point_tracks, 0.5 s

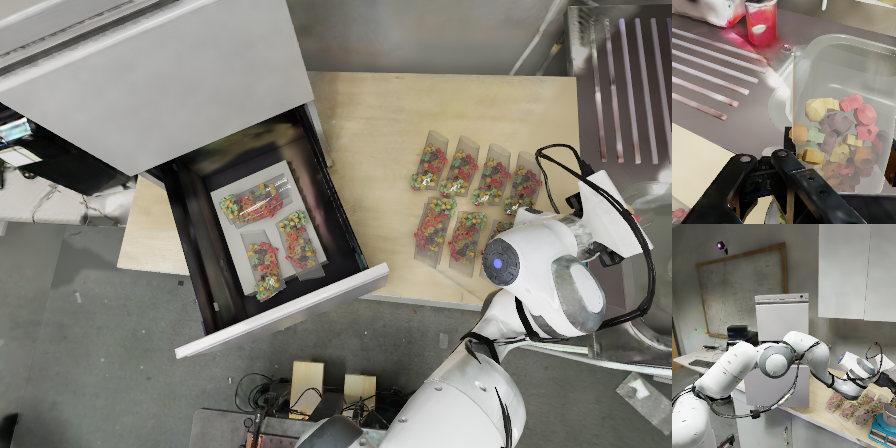R 539 -7 708, 86 -19 47, 34 90 -26, 60. Camera 952, -11 -24 -96
0: (582.7, 232.6, 0.652)
1: (605.9, 201.8, 0.718)
2: (628.3, 239.5, 0.697)

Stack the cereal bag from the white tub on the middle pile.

0: (587.4, 230.0, 0.635)
1: (611.3, 197.9, 0.701)
2: (633.5, 236.7, 0.682)
